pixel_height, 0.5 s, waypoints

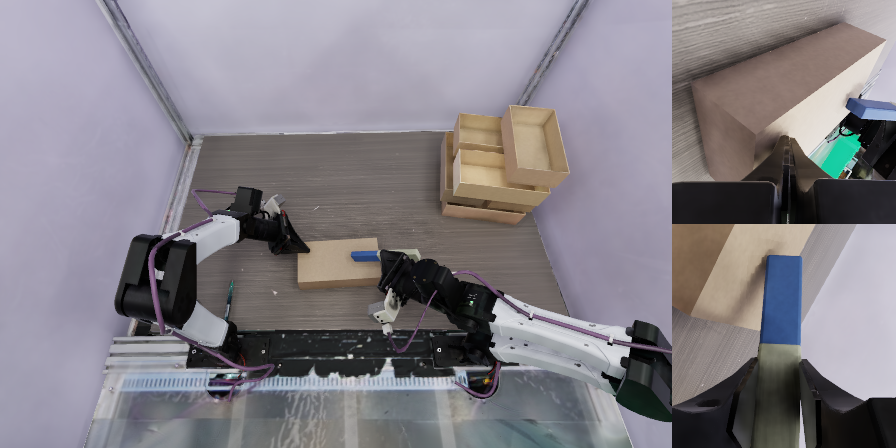R 104 733 311, -65 53 54, -49 -84 24, 31. L -105 785 370, 75 64 16, 62 -76 18, 0. Camera 856, -2 87 49, 100 3 0

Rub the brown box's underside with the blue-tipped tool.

R402258121500505501469 L304249063499500504500
